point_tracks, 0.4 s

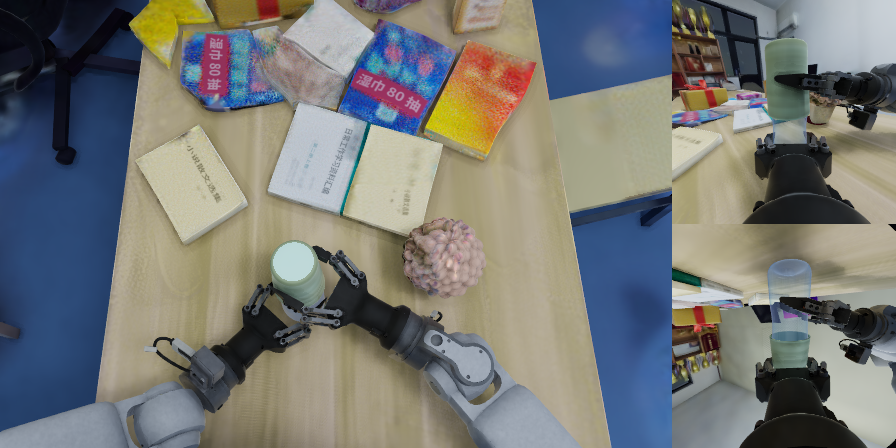R -74 62 845, -88 -48 2, -46 83 -32, 72. L -46 105 959, 64 -58 50, 75 62 -24, 69. Camera 986, 0 -36 -93
0: (357.3, 306.3, 0.843)
1: (300.4, 239.9, 0.860)
2: (269.3, 293.7, 0.830)
10: (256.6, 336.3, 0.898)
11: (328.2, 304.8, 0.948)
12: (288.8, 270.2, 0.970)

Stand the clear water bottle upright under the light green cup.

0: (357.3, 306.9, 0.846)
1: (298.2, 245.0, 0.863)
2: (272.0, 290.5, 0.838)
10: (256.5, 336.1, 0.898)
11: (325.9, 302.9, 0.949)
12: (290.9, 272.0, 0.969)
